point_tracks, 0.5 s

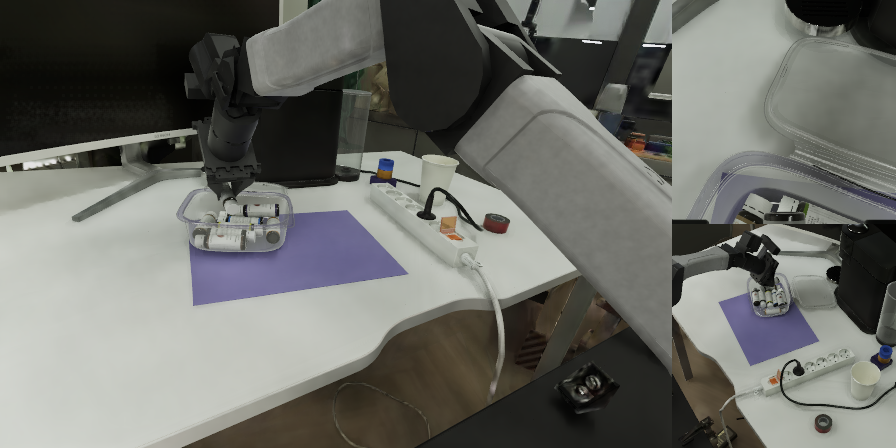R -186 -51 598, -40 29 87, 88 -14 45, 20. Camera 307, 10 -90 -43
0: (237.0, 162.6, 0.494)
1: (213.7, 195.3, 0.589)
2: (237.6, 192.8, 0.607)

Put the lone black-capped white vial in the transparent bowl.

0: (235.1, 183.5, 0.508)
1: (214.6, 212.4, 0.604)
2: (233.7, 209.9, 0.619)
